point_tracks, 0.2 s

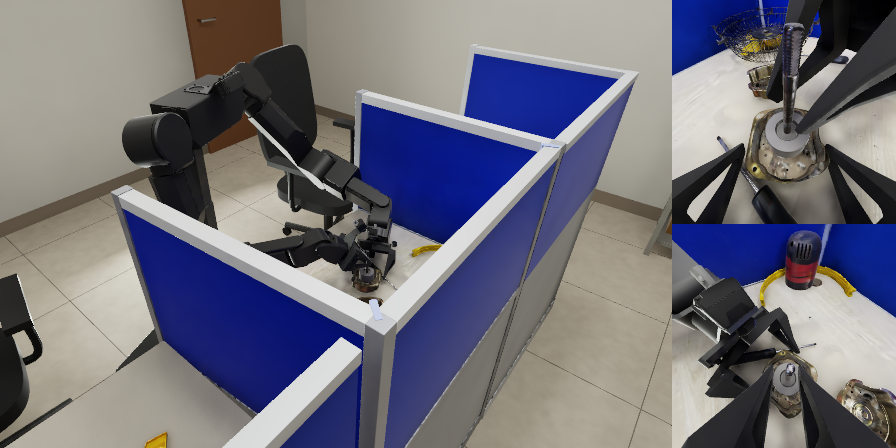R 85 103 1304, 76 32 57, 35 53 -77, 28. L 97 145 1353, -23 88 -42, -97 -15 21, 91. Camera 912, 0 -83 -56
0: (333.7, 248.0, 1.236)
1: (362.5, 255.2, 1.322)
2: (369.3, 265.1, 1.285)
10: (376.5, 236.8, 1.404)
11: (350.7, 269.5, 1.365)
12: (387.3, 276.0, 1.342)

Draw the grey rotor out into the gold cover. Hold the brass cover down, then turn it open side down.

0: (333.8, 248.2, 1.236)
1: (364.6, 258.2, 1.311)
2: (367.4, 262.3, 1.296)
10: (375.6, 237.9, 1.400)
11: (353.6, 271.3, 1.357)
12: (381.6, 276.4, 1.339)
